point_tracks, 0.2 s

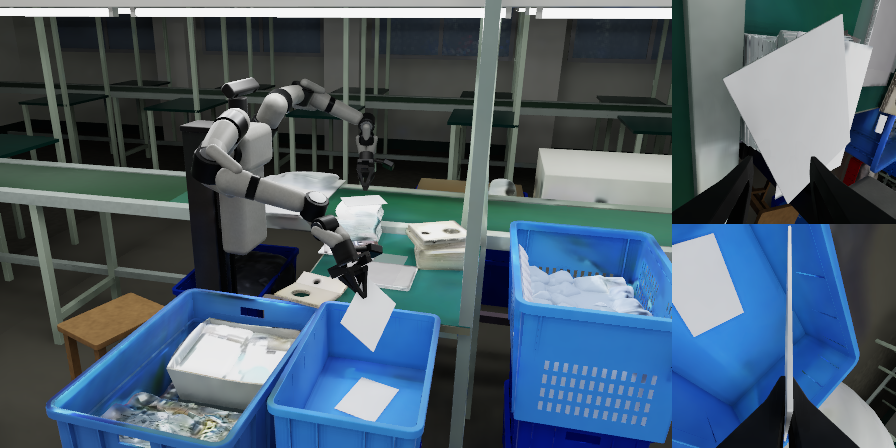R 64 170 1437, 40 91 -11, 58 -34 -74, 2. L 113 -147 2278, -5 95 -31, -9 -31 -95, 36. Camera 812, 0 -94 -34
0: (342.8, 248.7, 1.450)
1: (359.8, 295.0, 1.445)
2: (365.3, 292.8, 1.429)
10: (366.4, 157.4, 2.316)
11: (364.9, 183.1, 2.252)
12: (365.5, 188.6, 2.305)

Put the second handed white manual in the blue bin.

0: (344.8, 254.1, 1.453)
1: (362.8, 299.9, 1.448)
2: (367.9, 297.8, 1.433)
10: (365.6, 158.6, 2.323)
11: (364.9, 183.4, 2.254)
12: (365.3, 189.5, 2.306)
